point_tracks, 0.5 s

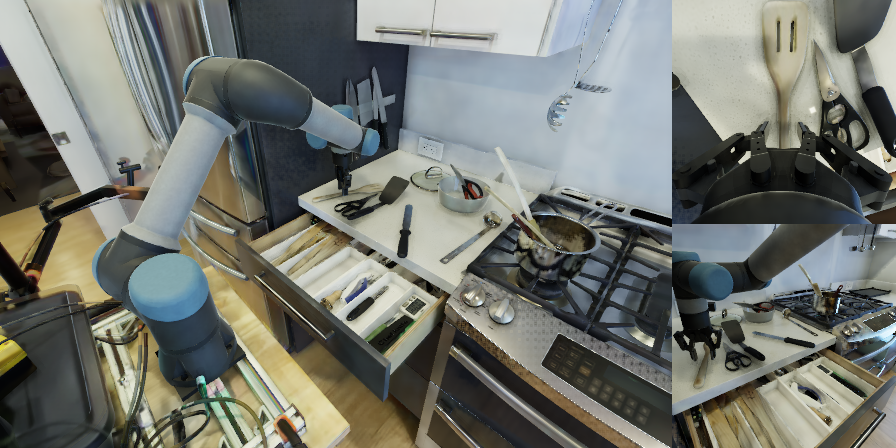R 26 -135 1249, 3 82 57, 30 54 -79, 45. Camera 641, -3 -82 -58
0: (342.4, 159.0, 1.181)
1: (340.3, 184.7, 1.275)
2: (345.6, 192.5, 1.224)

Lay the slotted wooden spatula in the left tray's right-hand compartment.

0: (342.7, 160.2, 1.183)
1: (340.6, 185.7, 1.278)
2: (346.0, 193.6, 1.227)
